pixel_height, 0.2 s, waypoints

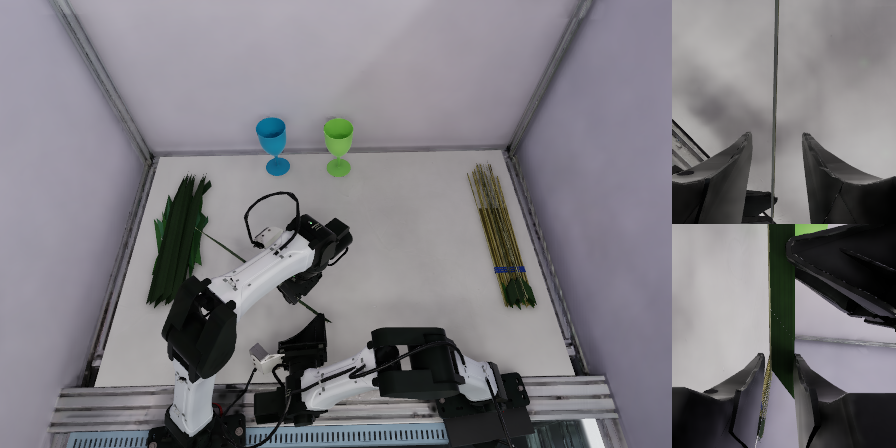R -47 877 312, -10 12 99, 1 -99 13, 21. L -101 864 382, -43 88 18, 59 13 79, 37. Camera 985, -1 84 55, 100 1 0

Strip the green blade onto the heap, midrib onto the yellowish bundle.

R317322110499500502496 L292292123499500502499
